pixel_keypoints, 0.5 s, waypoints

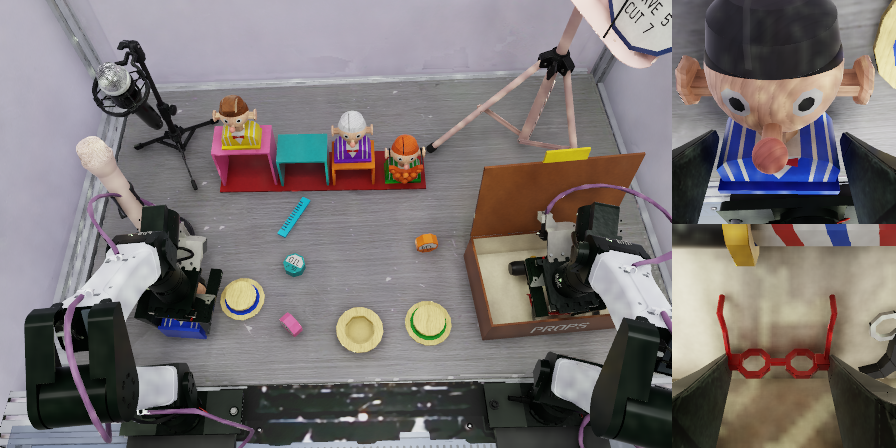R 393 156 962, 1 29 96, 99 -10 2, 67. L -278 182 976, 3 45 89, 99 7 -7, 85. Camera 957, -4 -49 -87

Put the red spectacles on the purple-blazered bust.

R750611471709610481734606477 L330614504379650502321643503
